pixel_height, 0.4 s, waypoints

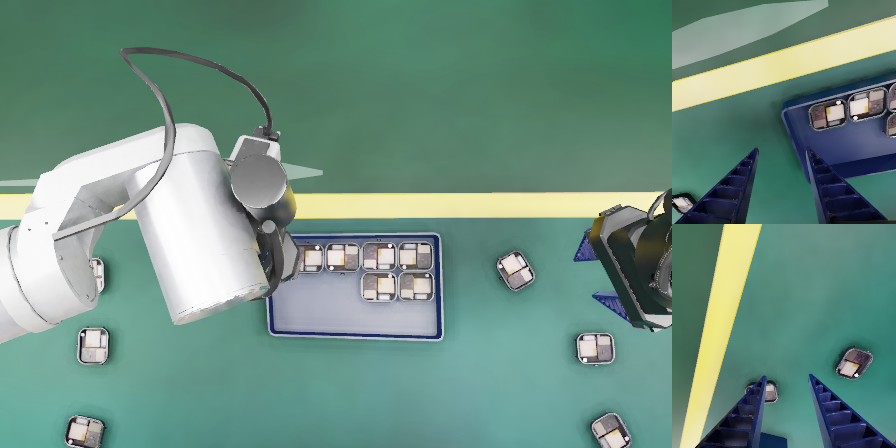R 285 651 13, 0 100 0, 42 0 -91, 44. L -103 649 33, 1 100 0, 97 -1 -24, 49. Camera 709, -1 99 11, 100 1 0

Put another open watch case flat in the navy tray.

R571274056500497500507 L210264057500518500503
